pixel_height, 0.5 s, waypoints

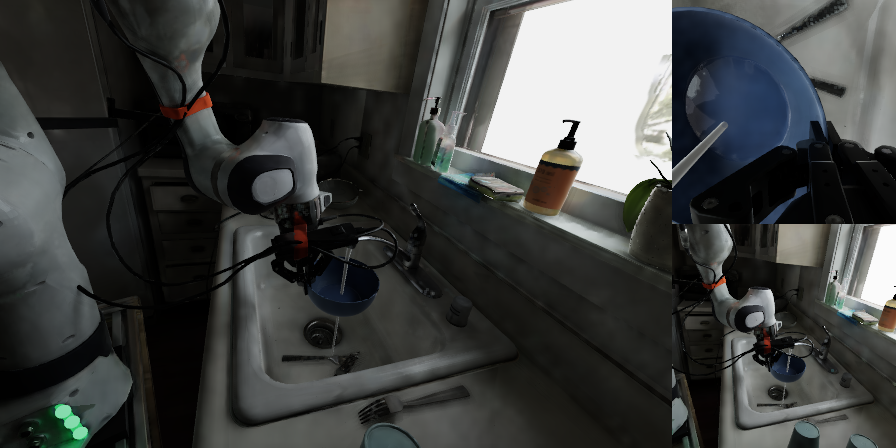R -20 387 492, 16 99 6, -93 17 -34, 5. Camera 441, 5 42 91, 99 -11 0

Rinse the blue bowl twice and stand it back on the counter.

R301284102487501538495
